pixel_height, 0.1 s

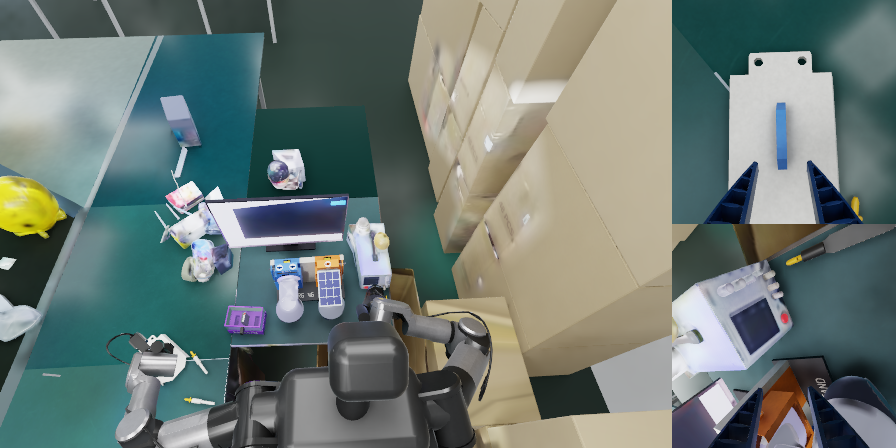R 113 1265 513, -4 81 59, -31 55 -78, 36. L -651 1365 317, -40 87 29, 59 1 80, 37. Camera 1450, 0 83 55, 100 0 0

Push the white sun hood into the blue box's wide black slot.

R373300155497528518494 L160357085500500500499
